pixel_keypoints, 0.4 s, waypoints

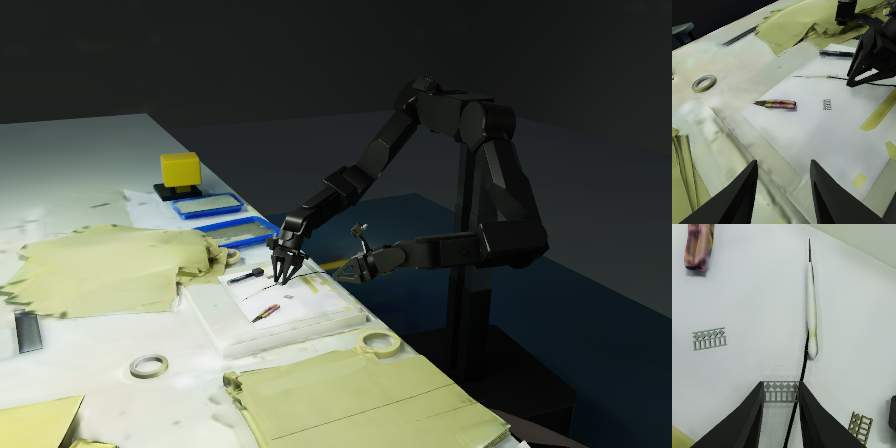R -158 159 1806, -30 95 -13, -83 -19 53, 26. L 9 128 1600, -89 33 32, 29 -13 95, 40. Camera 819, 0 -94 -34

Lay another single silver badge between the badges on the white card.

R457526499450587499439582496 L547553500507571502500579498
